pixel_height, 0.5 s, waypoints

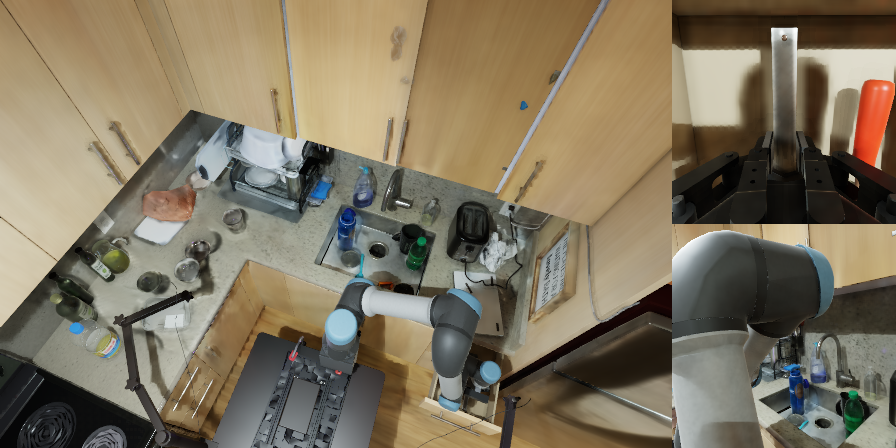R 578 1811 327, 0 100 0, -93 0 36, 19. Camera 1876, 0 84 54, 100 0 0

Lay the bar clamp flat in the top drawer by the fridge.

R468387052500500500515
